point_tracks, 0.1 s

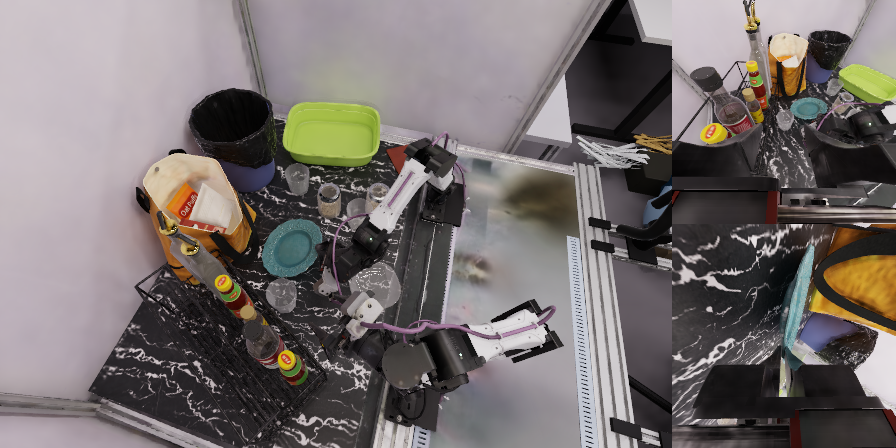R -53 77 1007, -75 11 66, -61 -49 -62, 5. L -19 168 632, -75 -51 42, 65 -65 38, 69. Camera 972, 0 -52 -86
0: (349.3, 247.0, 0.928)
1: (321.2, 251.3, 1.014)
2: (316.0, 247.7, 0.999)
10: (376.9, 354.8, 0.582)
11: (341.3, 295.0, 0.649)
12: (310.1, 330.4, 0.615)

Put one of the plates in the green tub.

0: (350.4, 232.4, 0.884)
1: (321.0, 235.9, 0.971)
2: (316.4, 233.2, 0.958)
10: (376.9, 354.8, 0.582)
11: (341.4, 294.9, 0.649)
12: (309.9, 330.6, 0.615)
